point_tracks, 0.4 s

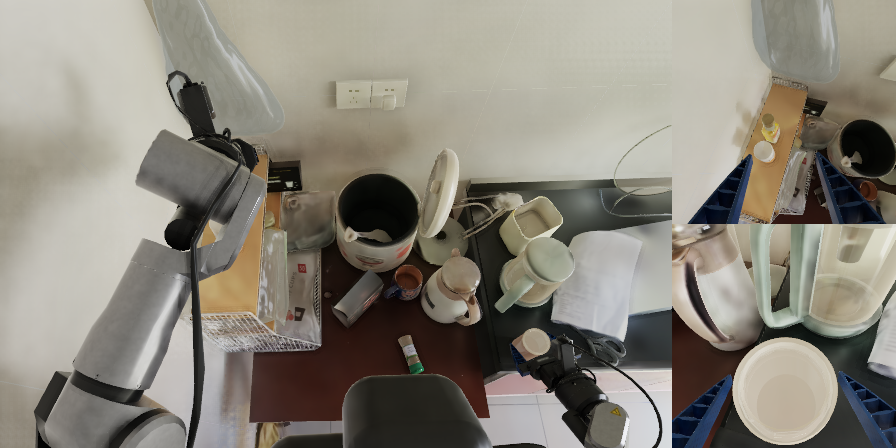R 525 318 1145, -22 -44 87, 96 -25 12, 101. L -196 -106 713, -23 -26 94, 94 -31 15, 56. Camera 1332, -2 -47 -88
0: (561.1, 375.4, 1.041)
1: (510.2, 348.4, 1.138)
2: (550.8, 335.6, 1.152)
10: (217.4, 171.1, 0.601)
11: (241.7, 154.6, 0.719)
12: (197.2, 167.8, 0.708)

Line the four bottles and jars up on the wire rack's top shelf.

0: (560.5, 375.2, 1.043)
1: (510.4, 348.0, 1.140)
2: (549.7, 335.7, 1.154)
10: (217.6, 170.9, 0.601)
11: (242.1, 154.4, 0.719)
12: (197.0, 167.9, 0.707)
